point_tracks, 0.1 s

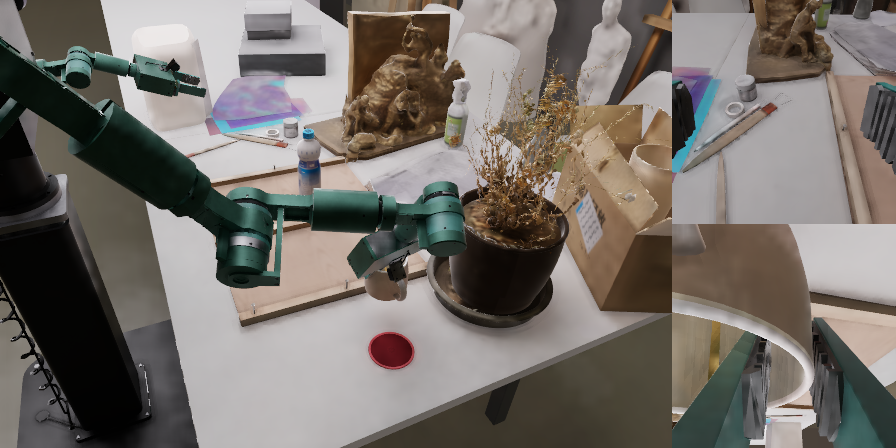R 69 87 985, -28 44 86, -84 33 -44, 18. L -387 -385 1409, 84 10 54, 40 57 -72, 80. Camera 806, 1 -80 -60
0: (394.7, 244.1, 0.883)
1: (379.1, 265.3, 0.994)
2: (363.6, 272.4, 0.977)
10: (152.9, 75.2, 1.344)
11: (200.9, 93.0, 1.373)
12: (193.7, 79.8, 1.445)

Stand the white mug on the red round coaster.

0: (403.5, 271.1, 0.815)
1: (380.9, 293.4, 0.921)
2: (372.3, 297.8, 0.911)
10: (152.8, 75.0, 1.344)
11: (200.9, 92.9, 1.373)
12: (193.7, 79.7, 1.445)
